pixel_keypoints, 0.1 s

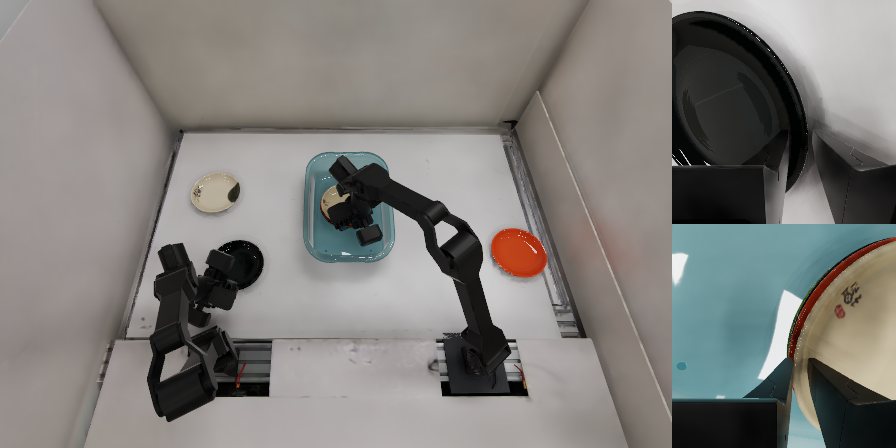R 58 -9 1035, -6 36 93, -36 -88 32, 7. L -305 168 971, 15 14 98, -36 93 -8, 16. Camera 948, 0 -49 -87

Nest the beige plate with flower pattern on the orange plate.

R525470502523506499517487504 L363596500385599501388588500
